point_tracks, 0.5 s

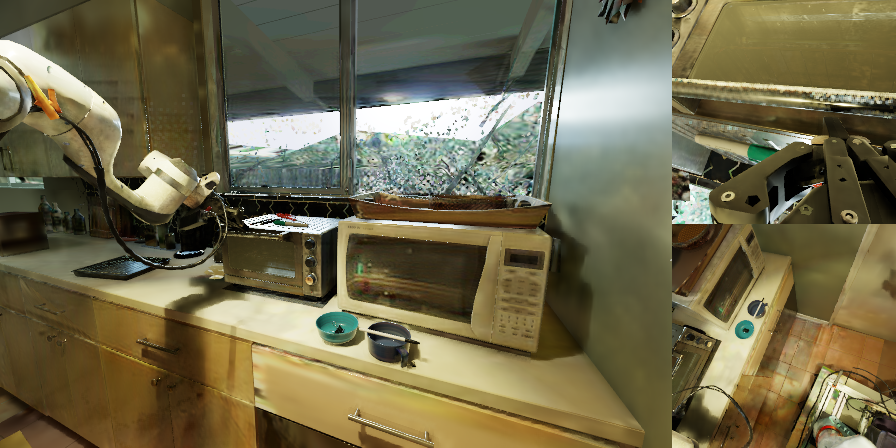R -317 13 946, 59 55 59, -77 15 62, 0. Camera 431, 0 -99 -17
0: (215.7, 207.3, 0.875)
1: (246.6, 227.2, 0.939)
2: (243.4, 228.0, 0.952)

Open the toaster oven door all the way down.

0: (209.5, 212.5, 0.853)
1: (242.0, 231.7, 0.919)
2: (238.7, 232.4, 0.932)
